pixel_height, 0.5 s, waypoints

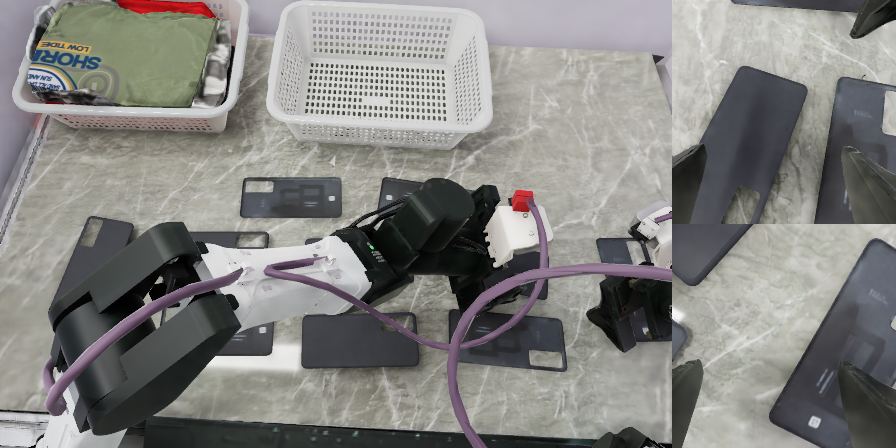R 387 641 219, -31 73 61, 86 -6 51, 85. L 225 610 253, 92 37 13, 13 2 -99, 85. Camera 702, 0 89 46, 100 0 0

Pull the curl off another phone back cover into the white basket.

R588318080497452507501 L502327046501525500501
